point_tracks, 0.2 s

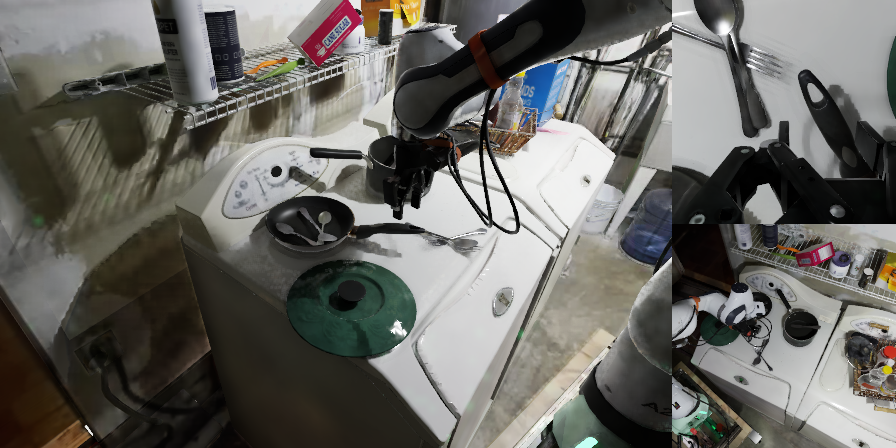R 149 -30 818, 3 82 57, -72 42 -55, 57. Camera 548, 2 -81 -58
0: (411.8, 157.2, 0.749)
1: (418.4, 202.7, 0.839)
2: (395.7, 217.2, 0.796)

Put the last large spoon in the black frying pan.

0: (437.2, 156.2, 0.741)
1: (436.7, 201.9, 0.834)
2: (417.6, 216.6, 0.788)
